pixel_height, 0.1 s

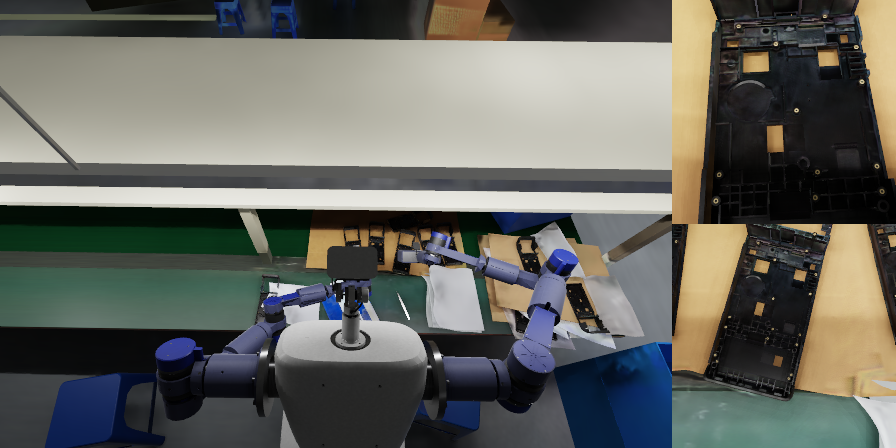R 327 1254 609, 1 88 47, 100 0 -2, 81. L 90 1354 663, -4 77 64, 100 0 6, 82. Camera 1398, 0 85 52, 100 0 0

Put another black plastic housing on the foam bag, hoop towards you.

R412256145500500500501 L355254042500500500500
